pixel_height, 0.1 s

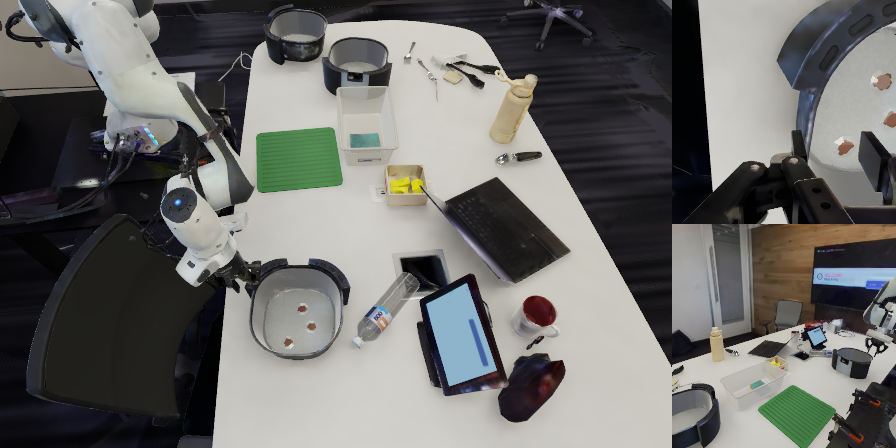R -228 940 437, 17 99 -2, 98 -17 9, 41. Camera 1120, 0 83 55, 100 0 0

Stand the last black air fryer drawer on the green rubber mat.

R247293173503505500501
